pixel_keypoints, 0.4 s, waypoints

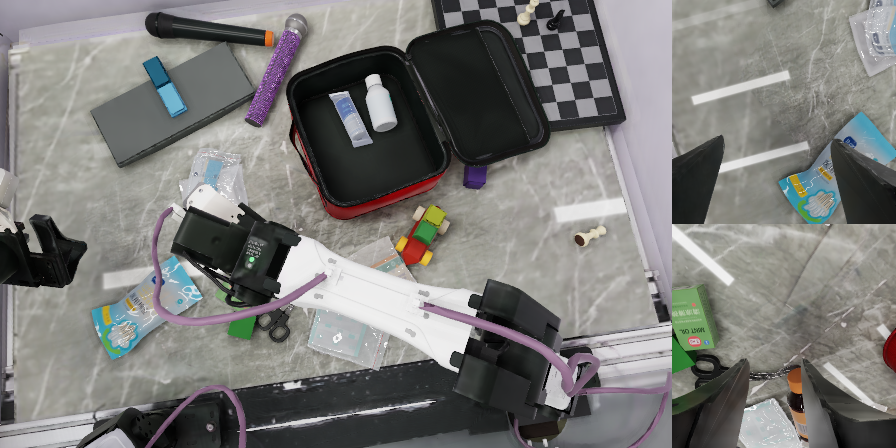R -117 50 685, -28 -8 96, 59 -80 11, 43. L -411 23 616, 9 -52 85, 99 11 -4, 85. Camera 767, -1 -20 -98

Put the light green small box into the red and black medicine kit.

R409601499382604489407549496 L151607500250530500180518500
